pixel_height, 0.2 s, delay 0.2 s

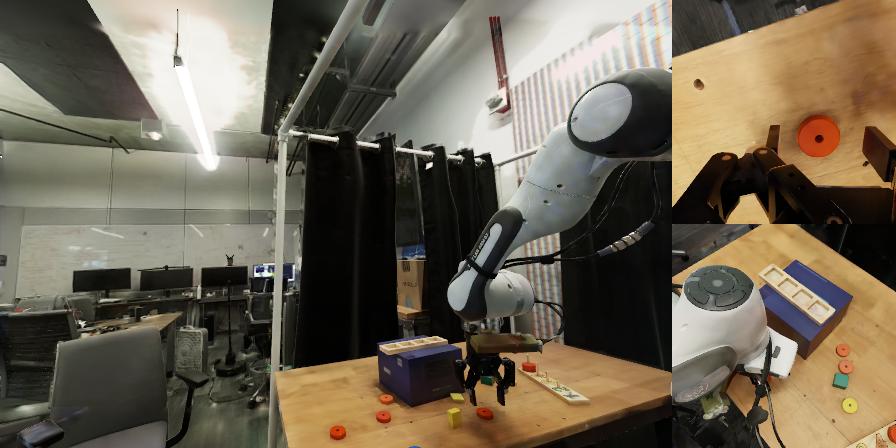R 353 355 715, -1 100 0, -100 -1 2, 60. Camera 395, 1 -14 99, 100 4 0

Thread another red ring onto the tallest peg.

R485399042500502498501
